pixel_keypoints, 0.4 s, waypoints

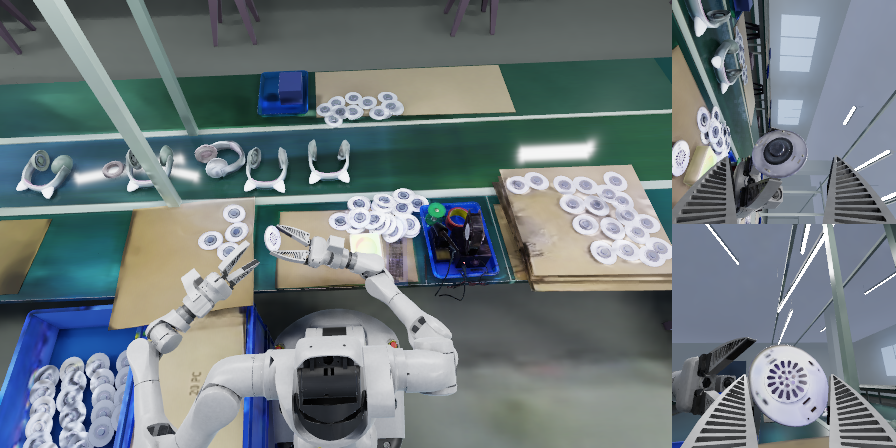R -188 52 1322, -92 -28 -26, 9 -83 55, 85. L -266 94 1284, 67 -66 35, -8 -53 -84, 109. Camera 1414, -3 -53 -85

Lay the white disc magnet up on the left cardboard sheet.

R471535496436538485440500479 L389579500411525495425552487
